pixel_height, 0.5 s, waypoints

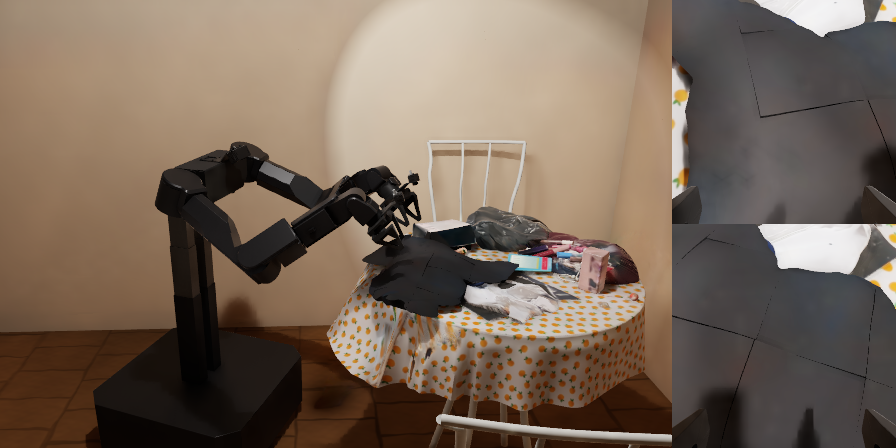R 177 640 1613, 74 67 -8, -11 0 -99, 72. L 228 630 1761, 58 67 -46, -57 -7 -82, 74. Base. Camera 792, 0 34 94, 100 0 0

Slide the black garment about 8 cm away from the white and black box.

R383236162500501493528 L401211177499501491526 B500500500
